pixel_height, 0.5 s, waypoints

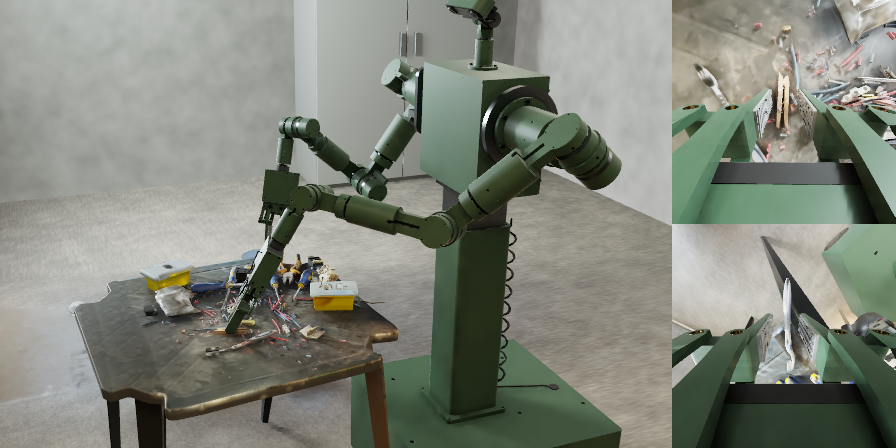R -180 837 2116, -12 95 -28, 92 0 -40, 33. L -237 834 1624, -48 88 -1, -3 0 100, 33. Camera 860, 0 34 94, 100 0 0

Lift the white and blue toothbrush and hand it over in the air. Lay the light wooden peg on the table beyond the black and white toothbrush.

R274246020500500500499 L232324023500500500501
